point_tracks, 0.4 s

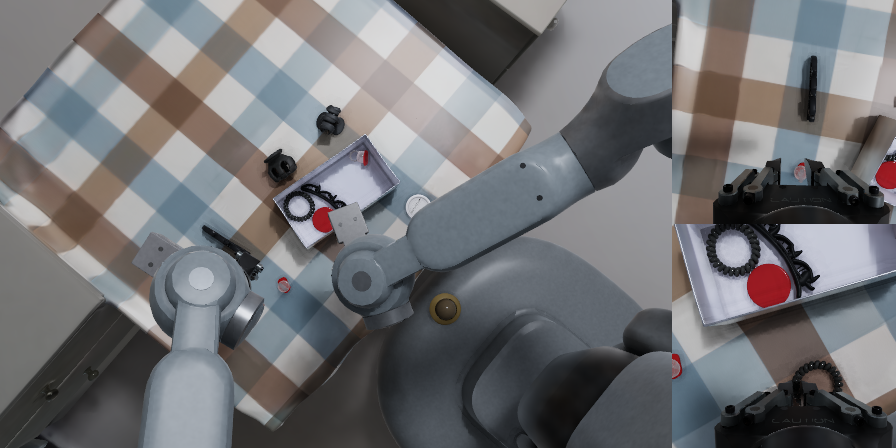R 40 77 936, 0 6 100, 94 -33 2, 9. L -135 89 837, 0 7 100, 51 -86 6, 25. Camera 952, 0 -6 -100
0: (363.2, 271.5, 0.816)
1: (351.7, 272.7, 0.936)
2: (367.8, 267.1, 0.936)
10: (231.5, 286.8, 0.717)
11: (254.1, 270.1, 0.838)
12: (238.4, 296.1, 0.836)

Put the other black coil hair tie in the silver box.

0: (365.4, 268.5, 0.768)
1: (355.7, 269.1, 0.888)
2: (367.5, 265.0, 0.888)
10: (231.5, 286.8, 0.717)
11: (254.0, 270.2, 0.838)
12: (238.5, 296.1, 0.836)
